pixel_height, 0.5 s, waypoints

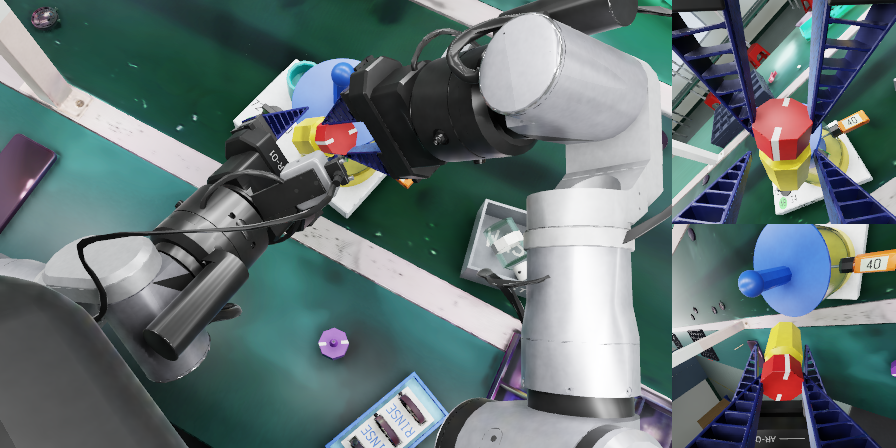R 5 603 300, -53 79 32, 53 60 -61, 38. L -21 641 318, 54 35 76, 50 60 -63, 63. Camera 869, 0 95 32, 100 0 0

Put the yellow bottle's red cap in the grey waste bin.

R340135267500500500488 L316137228522528471501
